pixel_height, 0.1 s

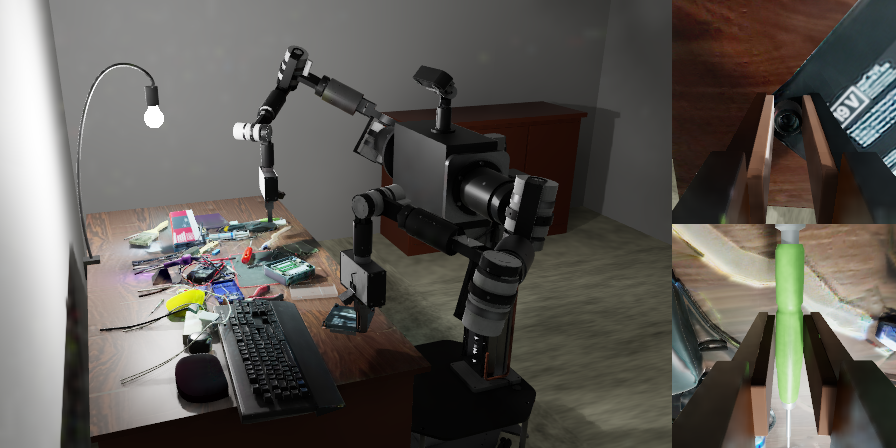R -226 744 2104, 0 100 0, 23 0 -97, 11. L 59 741 1347, 0 100 1, -42 -1 91, 11. Camera 824, 0 34 94, 100 0 0

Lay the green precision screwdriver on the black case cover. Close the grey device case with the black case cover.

R270218080500500500494 L352318086501492499489
